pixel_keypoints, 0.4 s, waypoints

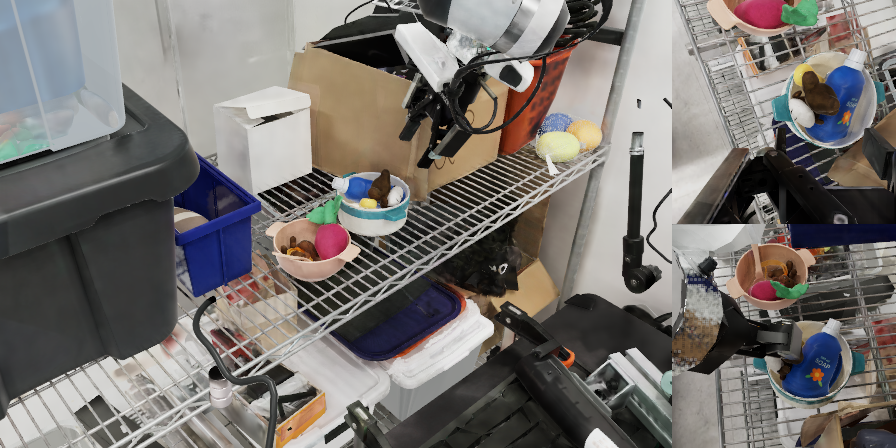R 124 -116 1014, -41 70 59, -35 -71 61, 64. Camera 636, 0 -83 -56

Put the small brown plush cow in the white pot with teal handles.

R616295503588413505568365502
